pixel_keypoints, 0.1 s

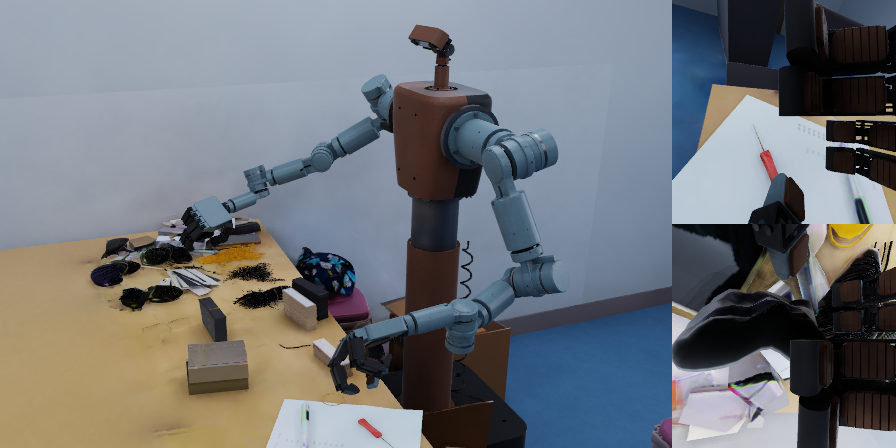R -452 69 2326, -32 72 62, 89 1 45, 43, tips -72 -72 108, -80 -124 116, -58 -138 114, -14 -81 60, 5 -92 53. L 54 332 1426, 20 96 -19, -75 2 -66, 37, tips -73 78 105, -76 124 112, -53 136 111, -12 83 61, 8 91 52. Camera 893, 0 -94 -34

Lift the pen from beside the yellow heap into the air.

R372492501354531500375531502t500500500i500500500r500500501l500500500 L515657500515748498537741501t500500500i500499500m500499500r500500500l500500500
